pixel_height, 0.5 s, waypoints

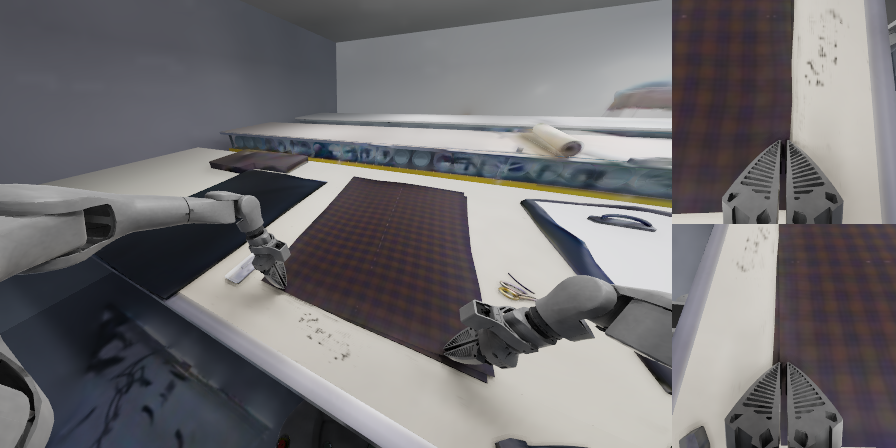R 306 600 226, -34 93 15, 40 0 92, 8. L -219 600 460, 19 98 -8, -40 0 -92, 7. Base. Camera 633, -1 57 82, 100 2 0

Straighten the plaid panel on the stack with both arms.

R446360034501502500492 L278286032500504500493 B500500500
